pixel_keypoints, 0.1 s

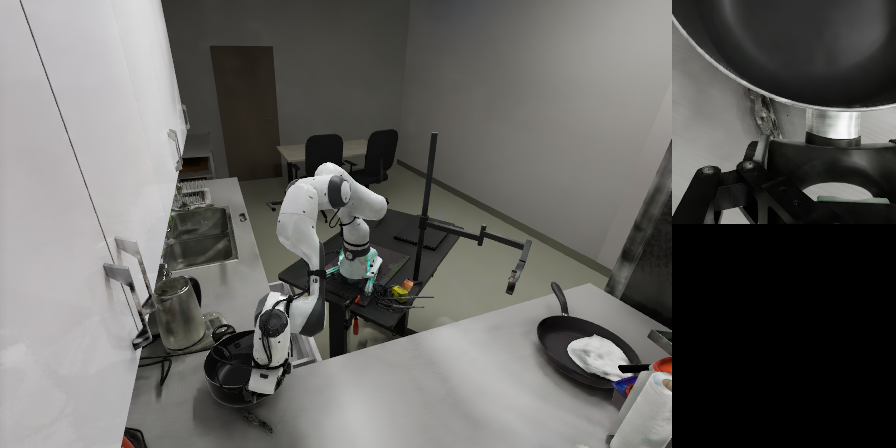R -203 492 973, -17 78 60, 76 -28 58, 83. Camera 967, 0 -89 -45

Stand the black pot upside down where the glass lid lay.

R430688490419731502437713478
